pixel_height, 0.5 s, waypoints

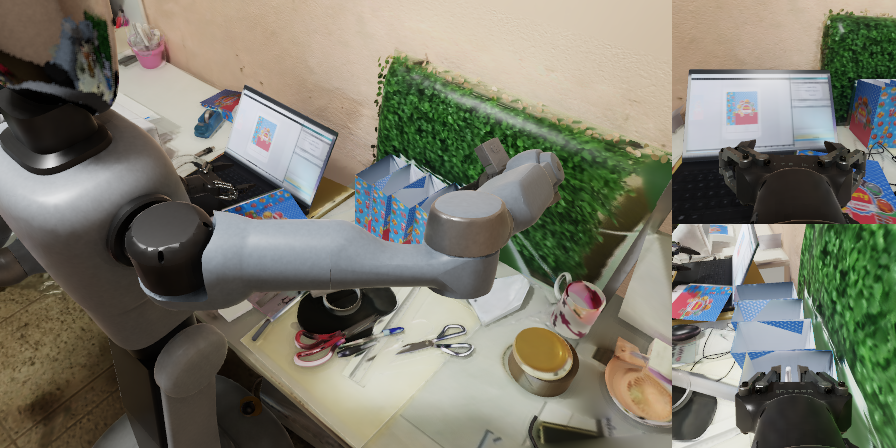R 238 796 833, -39 76 53, 81 0 59, 24. L -239 823 978, 74 27 62, 65 0 -76, 103. Camera 957, 0 72 70, 100 0 0

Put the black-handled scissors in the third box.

R445201190500500500501
